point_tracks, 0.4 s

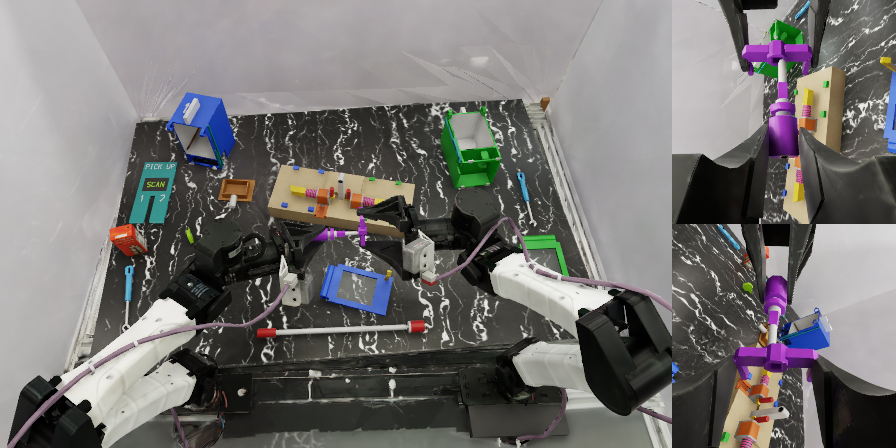R 53 11 838, -100 7 4, -8 -88 -47, 62. L -31 24 833, 94 -20 28, 5 89 46, 22. Camera 967, -3 -51 -86
0: (431.3, 225.4, 0.833)
1: (366.1, 249.4, 0.857)
2: (363.8, 209.8, 0.818)
10: (253.2, 251.5, 0.799)
11: (319.7, 247.0, 0.843)
12: (318.1, 226.9, 0.823)

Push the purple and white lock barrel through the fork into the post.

0: (431.5, 225.2, 0.834)
1: (366.2, 246.3, 0.854)
2: (364.3, 212.9, 0.822)
10: (258.4, 249.6, 0.796)
11: (324.5, 241.6, 0.836)
12: (323.5, 228.2, 0.824)
